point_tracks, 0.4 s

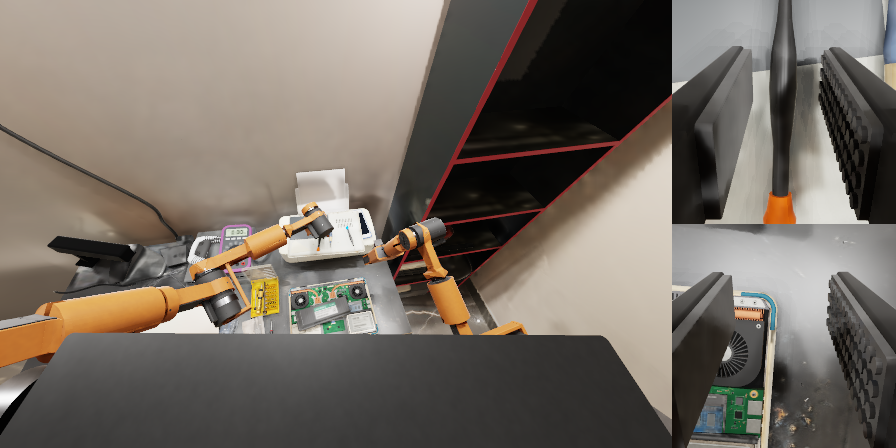R 139 135 850, -9 30 95, 97 -19 16, 34. L -70 51 982, 2 29 96, 100 5 -3, 25. Base. Camera 956, 1 -61 -79
0: (382.5, 254.7, 0.736)
1: (366.3, 261.9, 0.845)
2: (380.1, 258.8, 0.854)
10: (316.9, 228.3, 0.867)
11: (324.8, 236.2, 0.981)
12: (314.5, 235.6, 0.983)
base: (0.000, 0.000, 0.000)

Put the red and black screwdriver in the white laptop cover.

0: (382.5, 254.7, 0.736)
1: (366.1, 261.9, 0.845)
2: (380.4, 258.7, 0.854)
10: (312.6, 231.2, 0.820)
11: (321.1, 238.5, 0.936)
12: (309.8, 238.2, 0.936)
base: (0.000, 0.000, -0.001)
